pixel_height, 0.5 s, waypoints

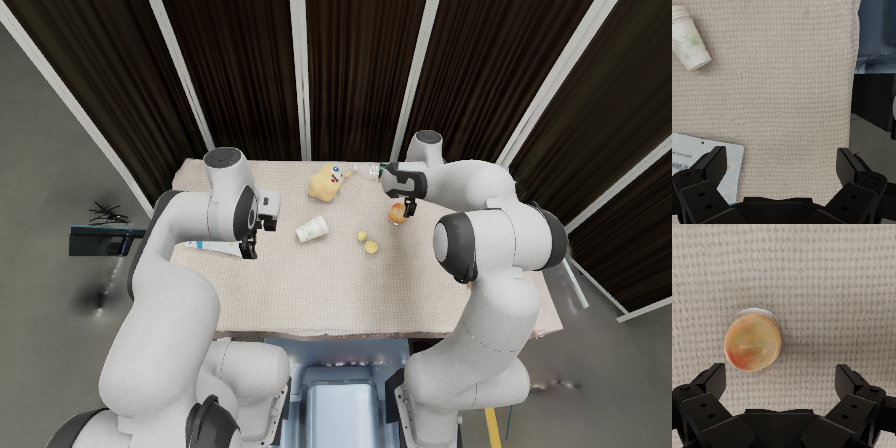R 270 1008 693, 0 100 0, -1 0 -100, 85. L -193 831 445, 2 100 -1, -3 -1 -100, 85. Camera 1134, 2 86 52, 100 -3 0

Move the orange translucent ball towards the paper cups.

R402200099500500500500
